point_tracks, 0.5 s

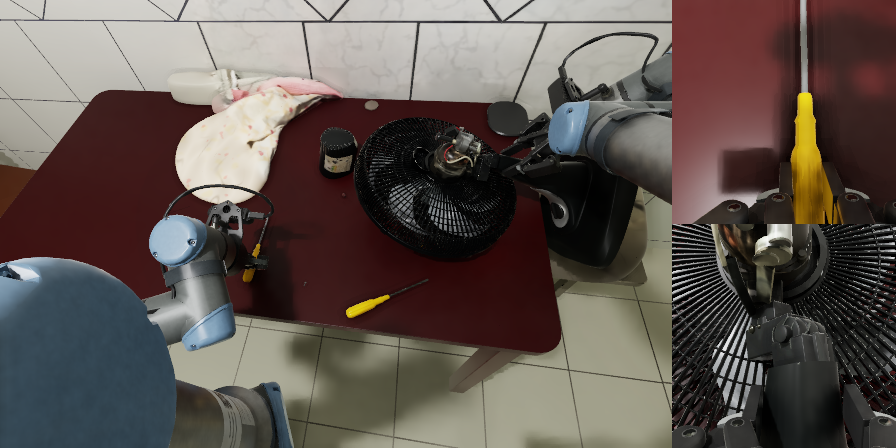R 359 -128 750, -57 34 74, 18 -83 52, 49. L -194 90 817, 12 21 97, 99 10 -14, 19. Camera 742, -8 -54 -84
0: (569.0, 131.7, 0.661)
1: (509.4, 175.1, 0.732)
2: (507.1, 150.3, 0.768)
10: (228.9, 256.8, 0.700)
11: (258.8, 264.5, 0.814)
12: (242.3, 262.6, 0.819)

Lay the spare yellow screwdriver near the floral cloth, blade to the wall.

0: (569.0, 131.8, 0.661)
1: (508.7, 167.7, 0.743)
2: (507.7, 157.4, 0.758)
10: (229.6, 257.7, 0.703)
11: (265.6, 265.8, 0.815)
12: (236.5, 262.4, 0.825)
